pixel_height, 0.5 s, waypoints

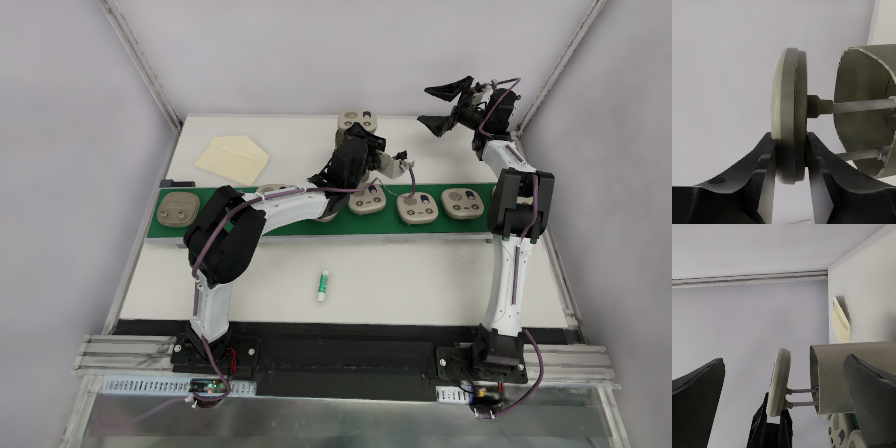R 244 649 750, -76 2 65, 0 100 -4, 88. L 52 624 625, 37 17 91, 0 98 -18, 23. Camera 844, -1 87 50, 100 1 0

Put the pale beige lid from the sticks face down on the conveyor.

R427104195 L358119263511500492488
